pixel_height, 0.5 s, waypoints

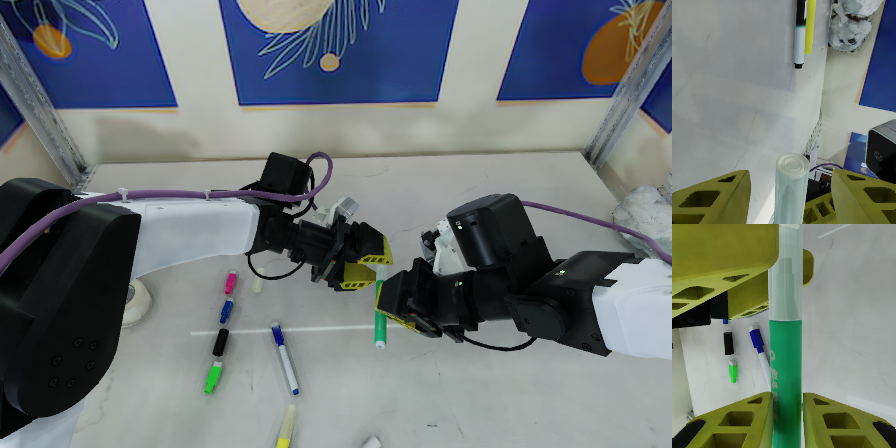R 65 462 279, -67 68 30, 70 71 -7, 14. L 63 466 350, 92 39 -9, 40 -92 3, 40. Camera 560, 0 73 68, 100 0 0

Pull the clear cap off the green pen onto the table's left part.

R386308097500500500486 L384268093504500498501
